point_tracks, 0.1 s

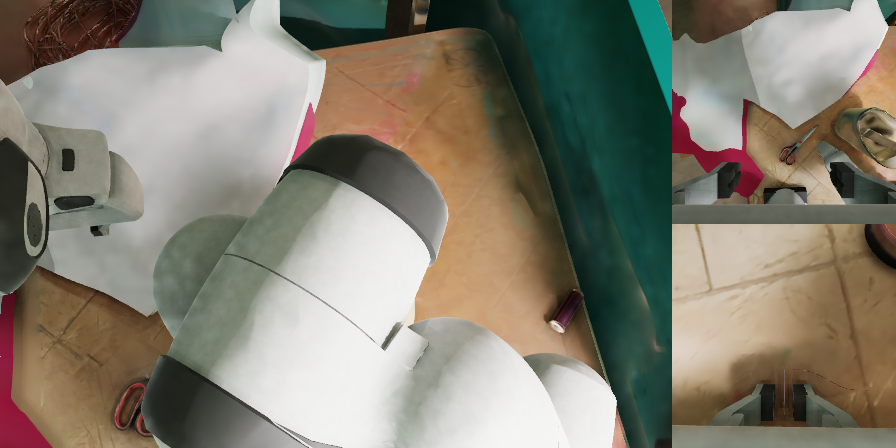R -86 231 1030, 0 37 93, -67 -69 27, 14. L -284 7 790, -1 38 92, 99 -12 6, 78. Camera 1053, 0 -37 -93
0: (261.9, 384.1, 0.919)
1: (278.7, 410.3, 1.025)
2: (261.7, 390.8, 1.035)
10: (7.4, 178.8, 0.679)
11: (102.1, 225.0, 0.792)
12: (3.3, 236.9, 0.787)

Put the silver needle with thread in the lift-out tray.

0: (261.1, 384.2, 0.919)
1: (274.4, 406.2, 1.028)
2: (264.5, 394.8, 1.033)
